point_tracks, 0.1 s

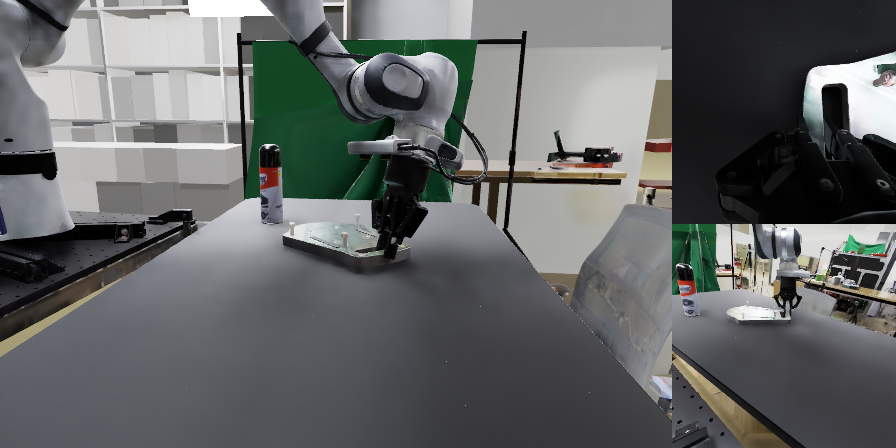R 87 46 807, -28 96 -3, -49 -12 86, 22. Camera 272, 0 -97 -25
0: (404.4, 184.5, 0.811)
1: (393.0, 252.5, 0.789)
2: (378.8, 248.5, 0.826)

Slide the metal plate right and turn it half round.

0: (378.1, 174.9, 0.747)
1: (355.1, 245.8, 0.747)
2: (352.3, 243.4, 0.767)
